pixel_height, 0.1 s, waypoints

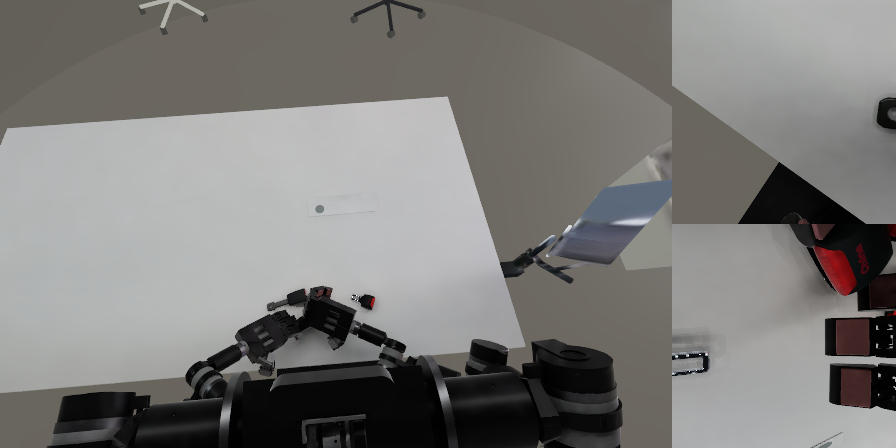R -67 1412 291, -64 76 -13, -34 -12 93, 36, tips -28 91 161, -20 146 173, -39 146 130, -37 166 105. L -249 1360 124, 62 61 -49, 9 -67 -74, 117, tips -34 -92 163, 50 -217 211, 51 -237 181, 47 -262 153. Camera 1438, -2 91 42, 100 2 0

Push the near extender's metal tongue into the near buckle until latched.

R326310025500501500499t500500499m500500500r500501500 L270357078500500500499t500501501i499500500m502499500r500500500
